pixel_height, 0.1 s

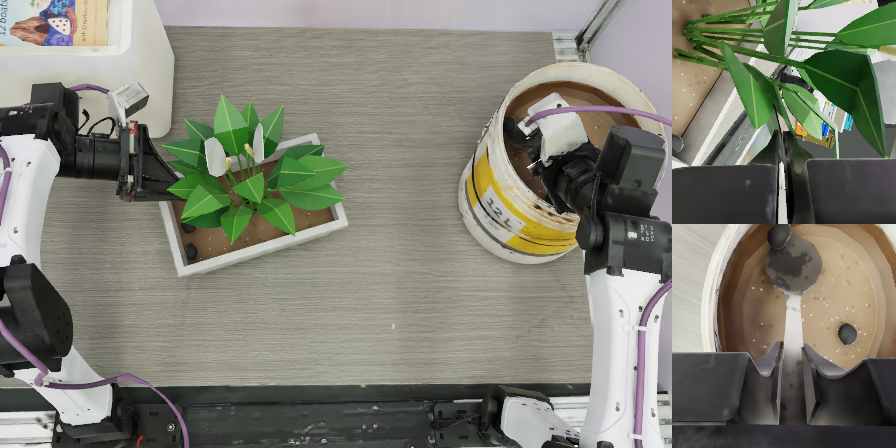R 347 783 346, -9 66 75, 81 -39 44, 15. L -186 826 322, 93 37 9, 37 -93 -4, 0. Camera 1054, 4 95 31, 100 -4 0

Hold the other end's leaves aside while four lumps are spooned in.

R548163280504496515485 L183189228500500500500
